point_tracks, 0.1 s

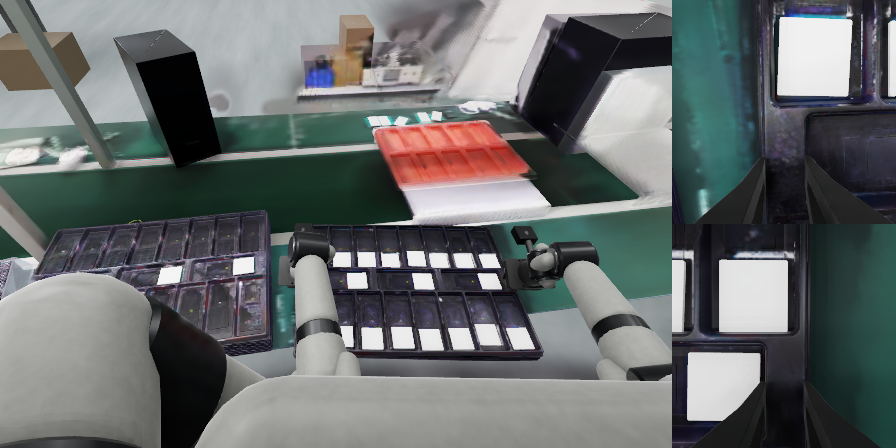R 428 136 819, -2 29 96, 100 1 2, 23. L -75 132 810, -1 35 94, 100 1 1, 24. Base. Camera 656, 2 -69 -73
0: (538.7, 271.2, 0.705)
1: (500.5, 278.8, 0.819)
2: (517.9, 279.0, 0.820)
10: (301.0, 267.1, 0.697)
11: (314.1, 278.2, 0.810)
12: (296.2, 278.1, 0.809)
base: (0.000, 0.000, 0.000)

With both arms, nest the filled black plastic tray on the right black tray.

0: (538.7, 271.2, 0.705)
1: (505.2, 278.8, 0.819)
2: (513.2, 278.9, 0.820)
10: (300.7, 266.7, 0.697)
11: (308.7, 278.0, 0.809)
12: (300.5, 277.9, 0.809)
